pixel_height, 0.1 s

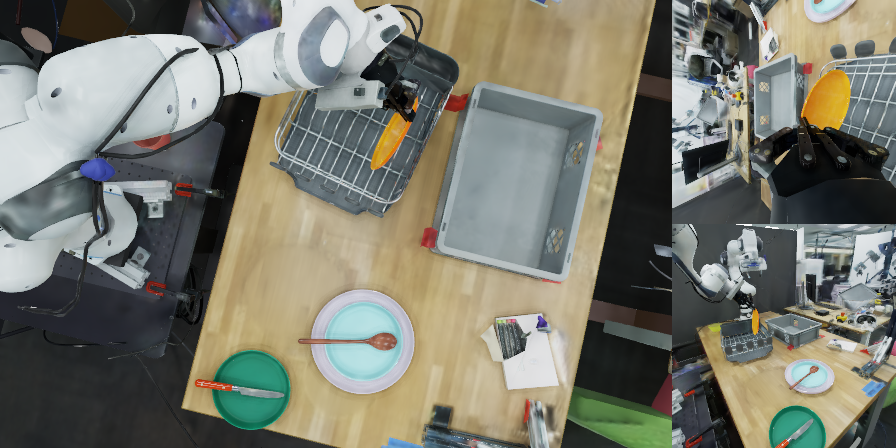R 140 926 268, 57 71 -40, -72 68 17, 3. Camera 1207, 0 100 6, 100 0 0

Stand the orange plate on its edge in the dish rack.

R408117269499498500497
